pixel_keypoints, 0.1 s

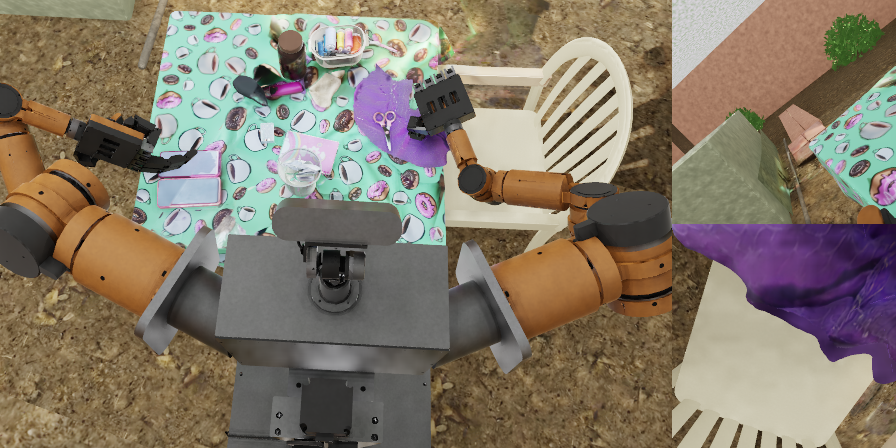R 257 -307 1592, 11 24 96, -33 92 -19, 27, tips -96 -80 142, -89 -104 145, -64 -121 143, -37 -90 43, -19 -109 35. L -486 -249 1419, 5 -74 67, 100 3 -3, 151, tips -94 46 167, -183 207 115, -160 232 111, -37 91 42, -19 109 34. Camera 1375, 1 -37 -93

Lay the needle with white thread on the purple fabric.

R594307499596324500589349499t500500500i498497501m495492503r500500499l500500500 Li500500500m501500501r500500500
